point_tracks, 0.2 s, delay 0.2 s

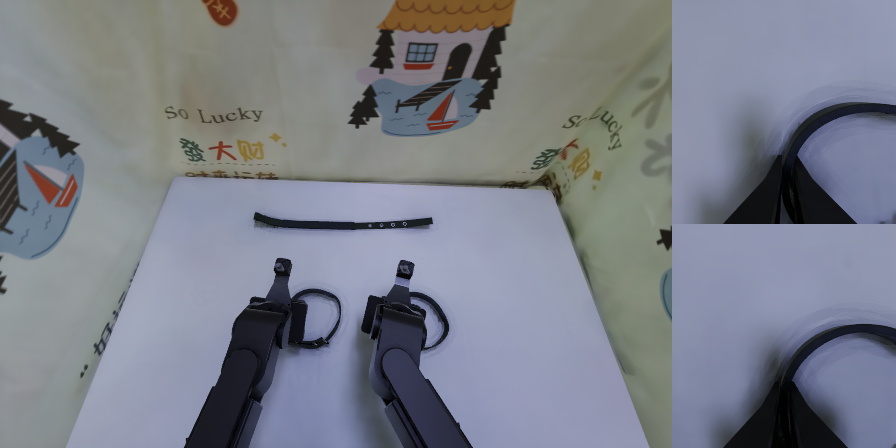R 110 179 606, 11 12 99, 96 23 -13, 8. L -98 175 609, 7 10 99, 99 11 -9, 8. Base. Camera 630, -1 -50 -87
0: (395.1, 324.7, 0.488)
1: (383.3, 310.2, 0.608)
2: (396.6, 313.8, 0.605)
10: (270.9, 323.3, 0.490)
11: (294.7, 310.9, 0.608)
12: (281.3, 309.0, 0.610)
base: (0.000, 0.000, 0.000)

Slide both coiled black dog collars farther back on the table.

0: (395.0, 324.1, 0.489)
1: (385.0, 310.2, 0.609)
2: (394.8, 312.9, 0.606)
10: (270.8, 322.5, 0.490)
11: (292.5, 310.2, 0.609)
12: (282.9, 308.8, 0.610)
